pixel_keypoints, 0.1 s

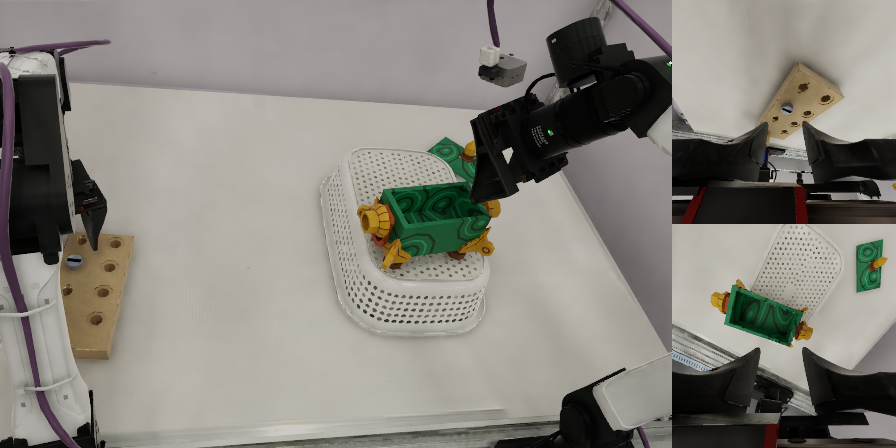R 204 -53 786, -51 19 84, 76 -36 55, 67. L -360 29 812, -19 69 70, 80 -31 52, 56. Camera 731, 19 -68 -71

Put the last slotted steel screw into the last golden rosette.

R732400500636455502675425498 L226444525264527520210548528
